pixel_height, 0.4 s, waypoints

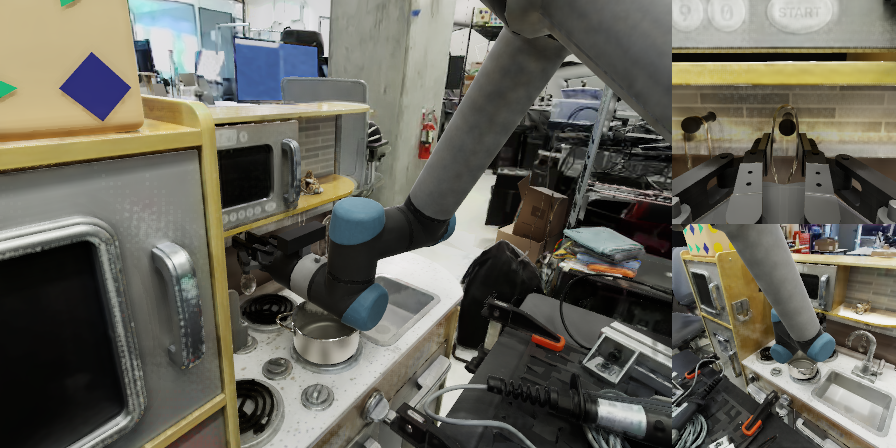R -161 303 670, -78 -8 62, 62 0 78, 24. Camera 548, 1 36 93, 100 -4 0

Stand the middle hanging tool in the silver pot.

R276249246505505506476
